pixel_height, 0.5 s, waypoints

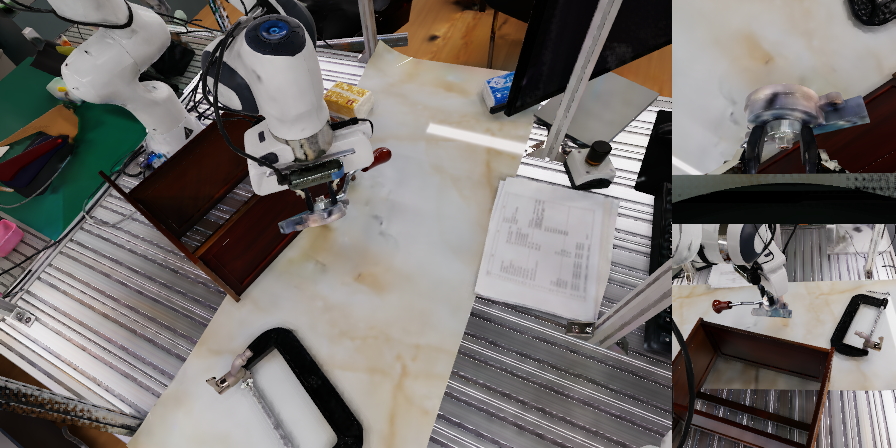R -138 579 418, -4 100 -2, -97 -4 -23, 35. Camera 795, -16 84 53, 98 19 0

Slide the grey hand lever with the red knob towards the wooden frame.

R355201177503501498465
